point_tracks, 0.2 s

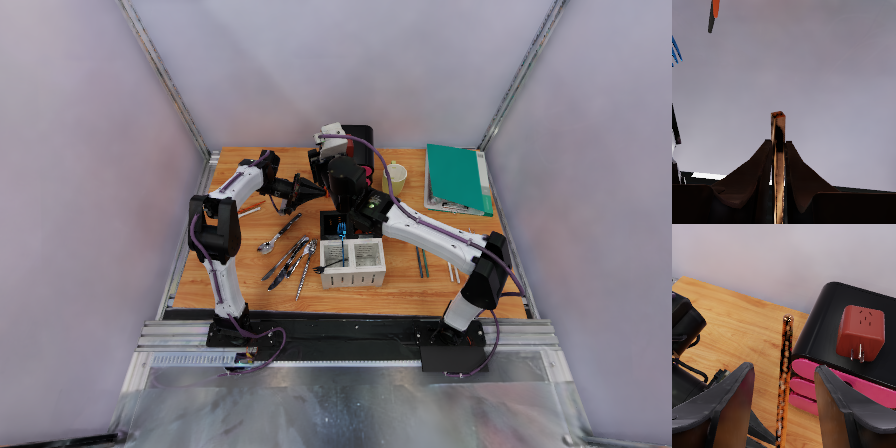R -33 -173 772, -33 -78 53, 94 -32 12, 36. L -44 -92 907, 94 26 22, 12 -86 50, 7. Camera 943, -2 -52 -86
0: (338.9, 190.1, 0.708)
1: (312.5, 159.6, 0.768)
2: (333.3, 153.2, 0.775)
10: (282.3, 181.9, 0.880)
11: (322.0, 189.8, 0.914)
12: (320.8, 197.1, 0.900)

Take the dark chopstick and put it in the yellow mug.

0: (339.2, 188.5, 0.707)
1: (312.3, 157.5, 0.765)
2: (333.4, 151.0, 0.773)
10: (282.4, 181.6, 0.882)
11: (321.9, 190.6, 0.914)
12: (321.0, 195.9, 0.904)
